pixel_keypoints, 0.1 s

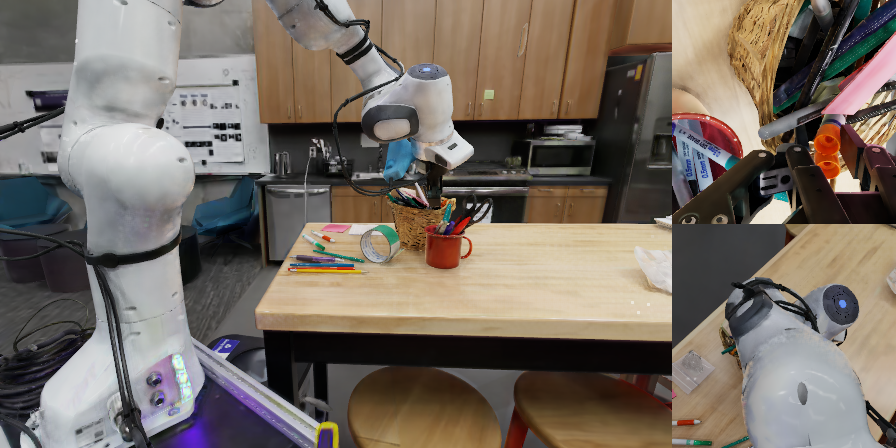R 252 -52 872, 25 67 70, 21 -75 63, 30. Camera 317, -2 -96 -27

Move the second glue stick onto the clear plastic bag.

R598415504601483502602458506
